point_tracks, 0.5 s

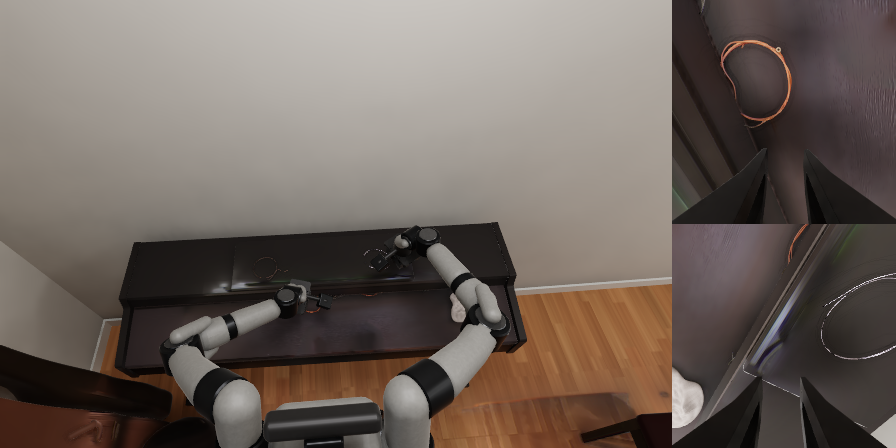R 202 128 1277, 0 58 82, -57 -67 47, 23. L -119 263 1304, 1 44 90, -20 88 -43, 23. Camera 1318, -1 -57 -82
0: (403.7, 243.6, 1.179)
1: (402.7, 268.3, 1.267)
2: (394.0, 258.7, 1.288)
10: (296.3, 293.1, 1.197)
11: (298.5, 309.8, 1.295)
12: (301.6, 297.3, 1.314)

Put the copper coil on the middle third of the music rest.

0: (403.7, 243.6, 1.179)
1: (402.7, 268.3, 1.267)
2: (394.0, 258.5, 1.288)
10: (303.2, 299.0, 1.223)
11: (304.7, 314.8, 1.321)
12: (307.7, 302.2, 1.340)
